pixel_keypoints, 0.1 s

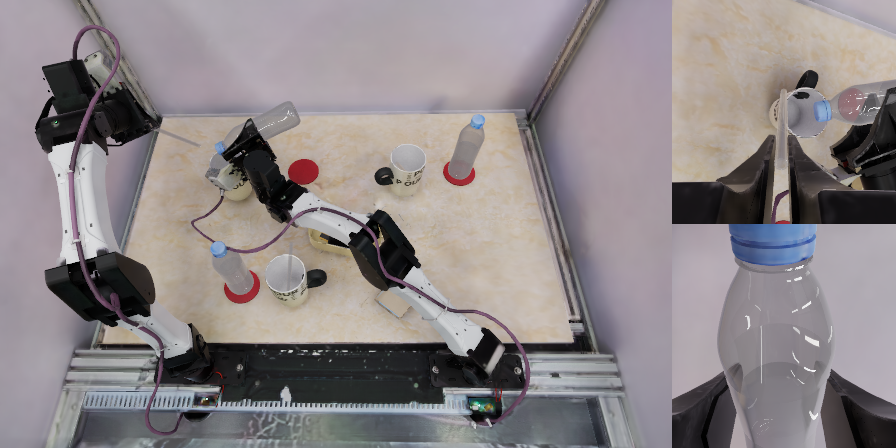R -202 -225 998, -46 -73 50, -28 -42 -86, 53. L -388 -211 855, 7 -43 90, 93 -31 -22, 9. Camera 966, -4 -48 -88

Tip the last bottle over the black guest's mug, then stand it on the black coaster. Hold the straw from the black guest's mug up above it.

R436411500423374495412351505 L285370500320347501312353499
